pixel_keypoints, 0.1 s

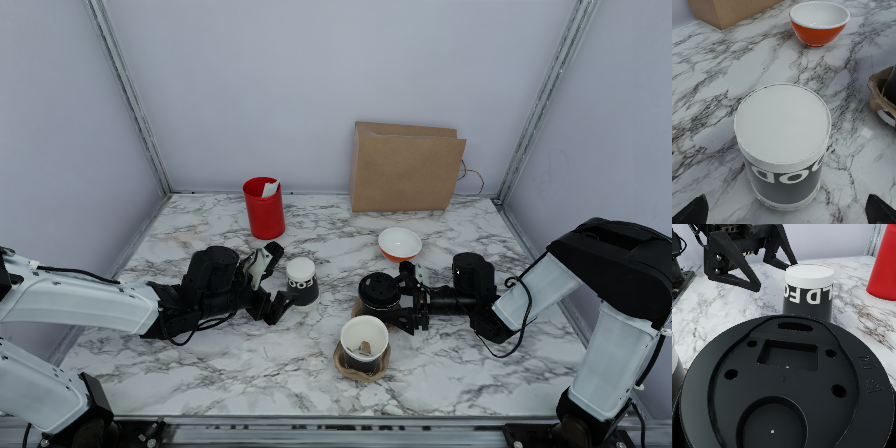R 104 166 689, -96 6 26, 17 -62 77, 76. L -120 134 696, 63 -2 78, 69 47 -55, 92. Camera 646, 1 -77 -64

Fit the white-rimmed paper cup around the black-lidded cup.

R612592452550620455551569453 L397607500462616497430570502
